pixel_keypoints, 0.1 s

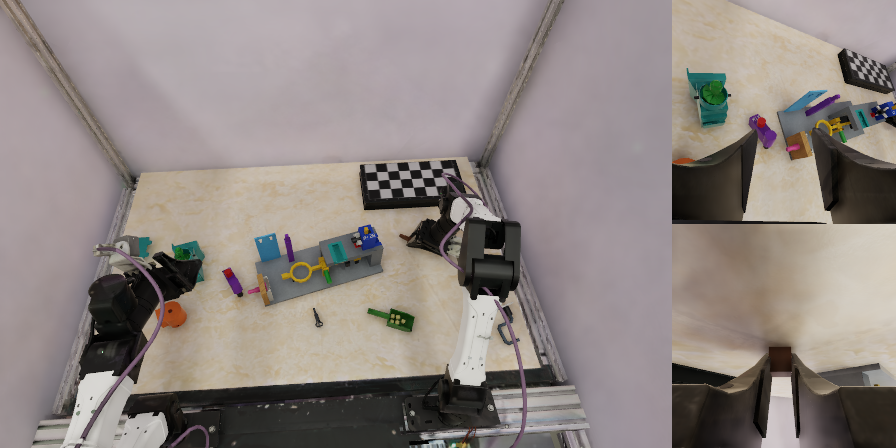R 225 53 1137, -24 46 86, -41 75 -52, 19. L -328 90 845, 16 -64 75, 88 -25 -40, 58. Camera 983, 0 -56 -83

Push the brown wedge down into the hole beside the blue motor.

R595498498578522493576530502 L322627501363556502340566500
